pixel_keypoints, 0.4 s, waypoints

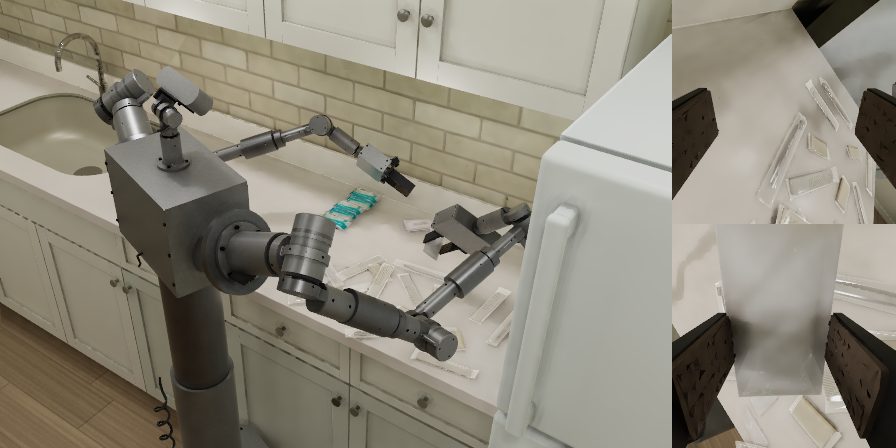R 255 50 1899, -51 26 82, 79 52 32, 46. L 200 -98 2086, 79 61 -6, 1 -12 -99, 71. Camera 1275, 0 -83 -56

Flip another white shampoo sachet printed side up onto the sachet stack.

R624492512584470506595492512 L532410487570419469573446469
